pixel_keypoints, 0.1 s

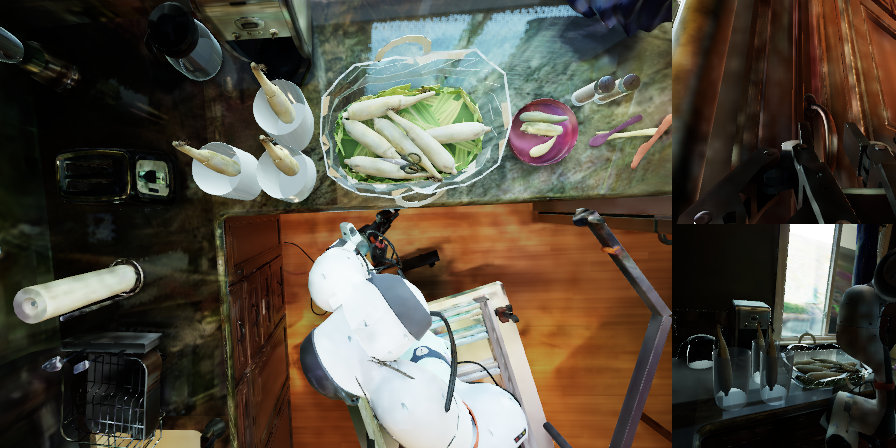R 211 -42 977, 75 -60 27, 11 52 85, 28. Camera 1066, -7 6 -100

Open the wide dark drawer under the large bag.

R537510506562476516561485506
